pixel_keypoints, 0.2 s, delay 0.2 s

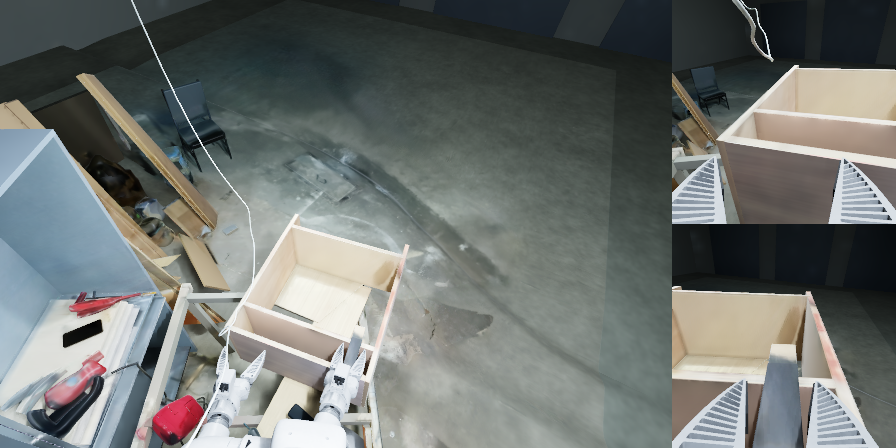R 56 426 1160, 29 -38 88, 95 23 -21, 64. L -303 426 1149, 5 -44 90, 100 9 0, 119. Camera 1438, 3 -67 -74

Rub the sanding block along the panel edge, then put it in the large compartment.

R507732501509687498525694503
